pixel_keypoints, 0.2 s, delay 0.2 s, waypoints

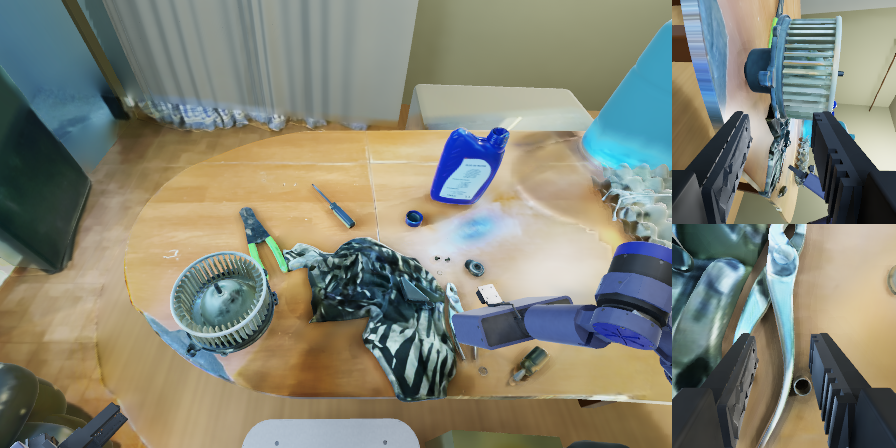R 257 174 591, -11 25 96, 97 -17 15, 23. L -302 263 430, 47 -52 71, 12 -76 -63, 26. Base. Head 0 52. Camera 612, 1 -63 -78

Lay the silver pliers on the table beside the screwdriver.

R671652549623651540640644539 L170902503272782505282799498 E500500
